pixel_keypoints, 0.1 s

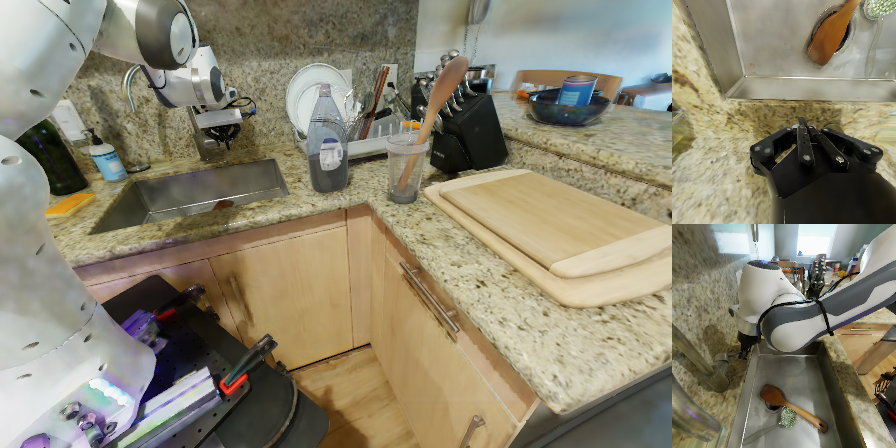R -412 -296 1053, -4 61 79, -95 23 -23, 1. Camera 516, -7 -83 -55

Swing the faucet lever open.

R383342500394384498391385501
